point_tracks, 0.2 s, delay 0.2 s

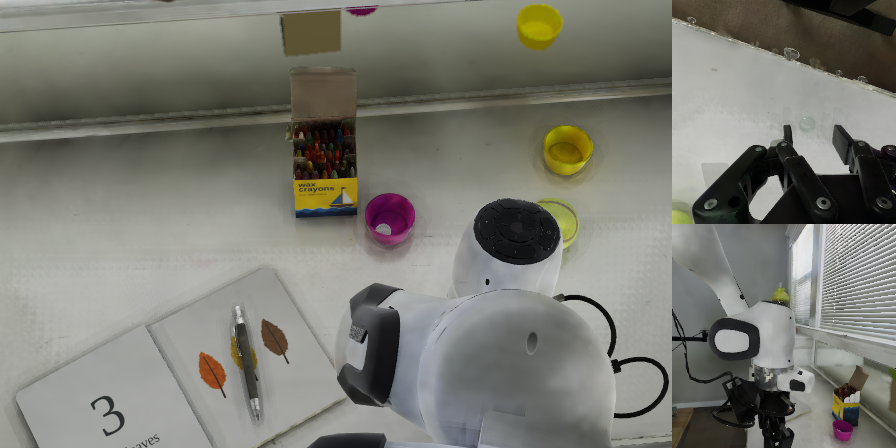R 145 174 1179, 0 49 87, -92 35 -19, 45. Camera 1149, 0 -49 -87
0: (485.1, 342.8, 1.075)
1: (499.6, 376.6, 1.185)
2: (444.9, 399.4, 1.173)

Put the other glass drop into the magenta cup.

0: (485.7, 343.9, 1.082)
1: (499.7, 377.5, 1.193)
2: (445.8, 400.0, 1.180)
